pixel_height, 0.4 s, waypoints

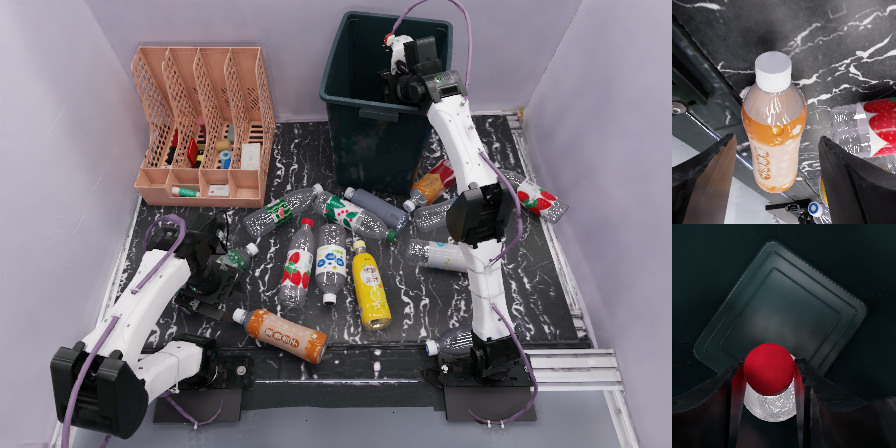R 123 717 763, -32 63 71, 91 1 40, 30. L -239 846 301, 0 100 -1, 36 1 93, 58. Camera 954, -1 86 51, 100 2 0

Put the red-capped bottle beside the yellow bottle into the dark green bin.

R391103240501500500524 L232304107500500500501
